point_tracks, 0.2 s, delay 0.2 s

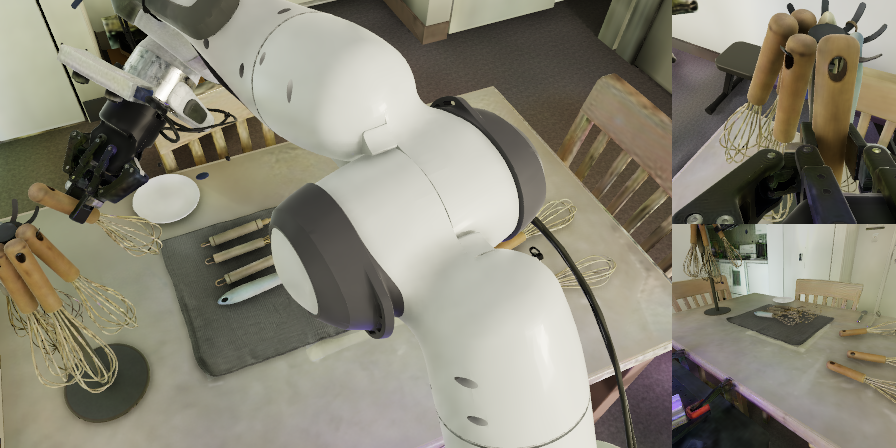R -335 -21 760, -52 85 -8, -79 -44 43, 24. Camera 958, 0 -63 -77
0: (125.9, 129.6, 0.770)
1: (84.8, 215.4, 0.751)
2: (64.6, 200.7, 0.770)

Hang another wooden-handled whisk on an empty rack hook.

0: (120.3, 136.8, 0.771)
1: (75.7, 219.5, 0.758)
2: (66.1, 213.0, 0.766)
